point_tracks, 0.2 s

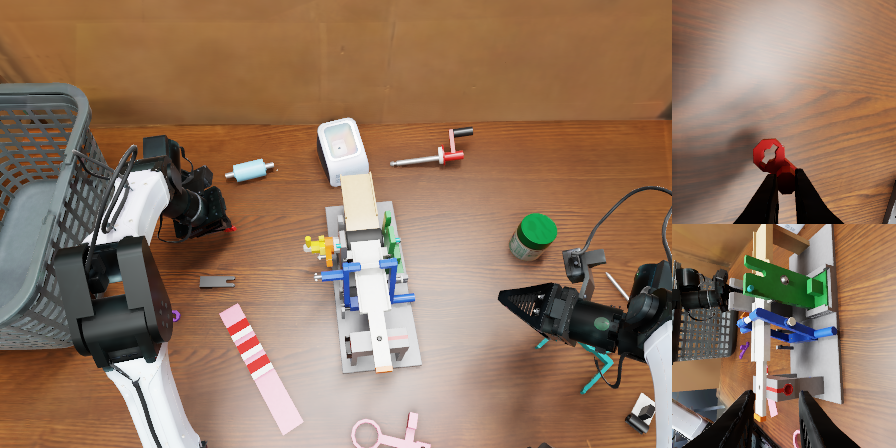R 259 114 694, -75 -18 63, 54 37 75, 27. L -222 0 923, 35 27 90, 89 -40 -23, 10. Camera 866, -1 -48 -88
0: (599.9, 325.8, 0.618)
1: (506.0, 296.4, 0.677)
2: (514.3, 304.2, 0.711)
10: (185.0, 205.8, 0.815)
11: (230.3, 221.2, 0.919)
12: (217.8, 227.2, 0.926)

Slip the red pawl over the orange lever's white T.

0: (599.8, 325.7, 0.618)
1: (506.0, 296.3, 0.677)
2: (514.2, 304.1, 0.712)
10: (184.3, 204.9, 0.786)
11: (235.4, 219.2, 0.885)
12: (228.0, 225.3, 0.890)
